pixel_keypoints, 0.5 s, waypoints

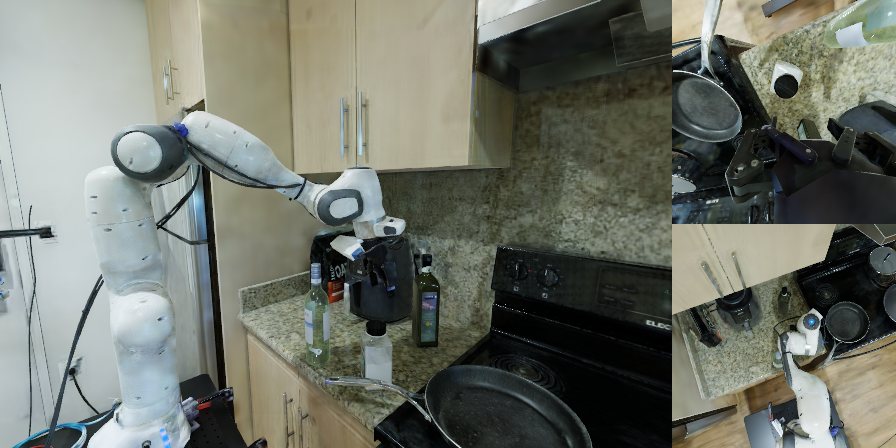R 129 188 816, 19 96 23, -35 -15 93, 88. Camera 550, -2 -99 -14

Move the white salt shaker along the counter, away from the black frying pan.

R533552468549626467531605462
